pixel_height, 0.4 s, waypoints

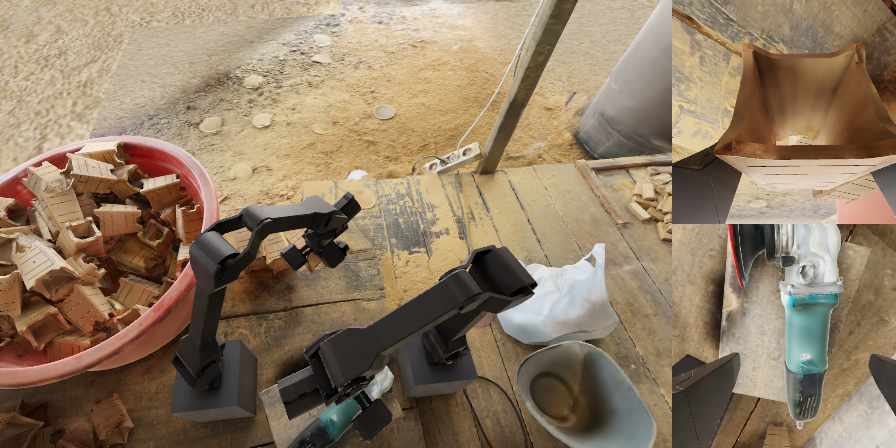R 3 747 117, 1 100 0, 61 -1 -79, 86. L -88 825 493, -25 92 30, -73 3 -68, 69. Camera 1009, -2 83 56, 100 2 0

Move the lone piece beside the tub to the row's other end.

R346391261500500500500 L312237138507541505459
